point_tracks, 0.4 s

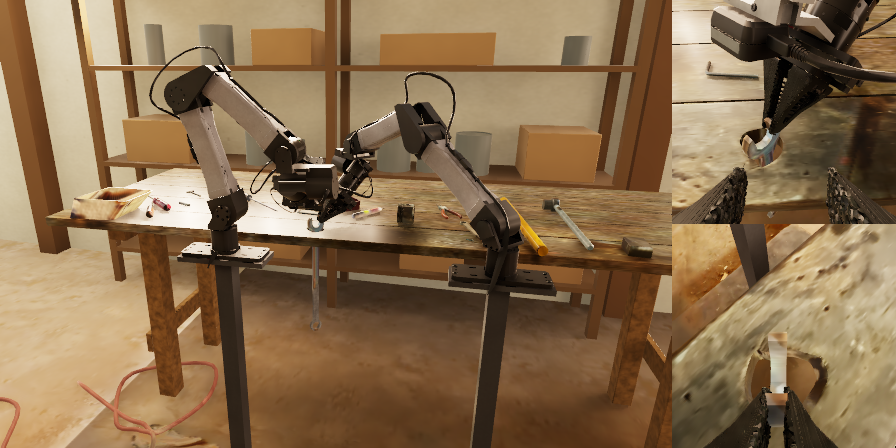R -39 -17 1332, -60 79 -12, -50 -26 82, 9. L -53 -57 1215, 25 15 96, 96 10 -26, 44. Camera 435, 0 -95 -32
0: (348.0, 184.1, 1.346)
1: (324.5, 219.3, 1.320)
2: (319.4, 216.7, 1.344)
10: (299.6, 191.3, 1.100)
11: (327.0, 202.6, 1.207)
12: (302.7, 200.3, 1.224)

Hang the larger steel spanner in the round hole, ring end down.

0: (348.0, 187.9, 1.353)
1: (323.7, 222.6, 1.332)
2: (320.2, 220.7, 1.348)
10: (299.6, 191.4, 1.100)
11: (327.1, 202.7, 1.207)
12: (302.5, 200.4, 1.224)
